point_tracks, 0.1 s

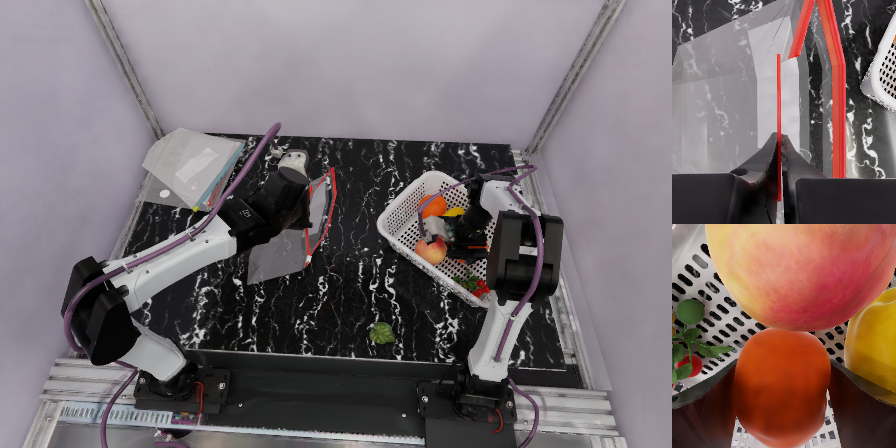R 329 66 1063, -17 56 81, -12 -83 55, 64. L -67 -29 915, 28 -31 91, 96 9 -26, 2. Camera 967, 0 -55 -83
0: (486.1, 223.3, 0.966)
1: (469.2, 264.1, 1.040)
2: (459.7, 235.8, 1.086)
10: (284.5, 228.3, 0.806)
11: (310.2, 211.1, 0.912)
12: (301.0, 210.3, 0.918)

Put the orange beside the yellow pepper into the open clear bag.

0: (485.7, 224.2, 0.966)
1: (466.7, 258.3, 1.050)
2: (461.8, 243.6, 1.075)
10: (284.4, 228.2, 0.806)
11: (309.9, 211.0, 0.913)
12: (301.4, 210.3, 0.918)
